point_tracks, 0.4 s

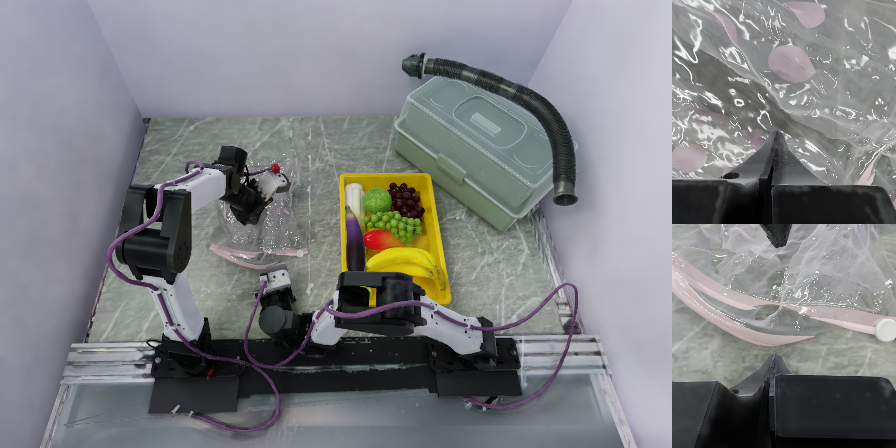R -163 124 999, -32 -77 55, 95 -25 20, 0. L -210 -11 1072, 37 27 89, 53 73 -43, 0. Camera 942, 1 -51 -86
0: (281.8, 318.6, 0.933)
1: (265.7, 275.7, 0.997)
2: (273.7, 273.5, 1.001)
10: (228.9, 205.9, 0.965)
11: (257.9, 222.6, 1.068)
12: (254.6, 217.1, 1.077)

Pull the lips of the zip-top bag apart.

0: (281.0, 308.8, 0.945)
1: (265.6, 267.2, 1.010)
2: (273.5, 264.9, 1.014)
10: (231.8, 207.5, 0.984)
11: (260.9, 223.6, 1.085)
12: (257.7, 217.9, 1.094)
